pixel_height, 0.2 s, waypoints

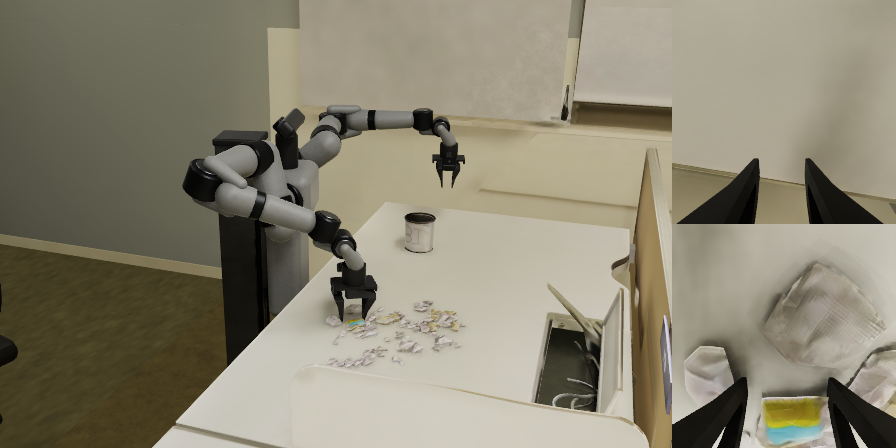R 40 809 1577, -2 100 1, 98 2 18, 50. L 358 693 2273, 0 100 -1, -99 0 12, 28. Base. Camera 823, 0 34 94, 100 0 0

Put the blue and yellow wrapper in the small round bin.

R353317014500500500501 L447184130500500500501 B500500500
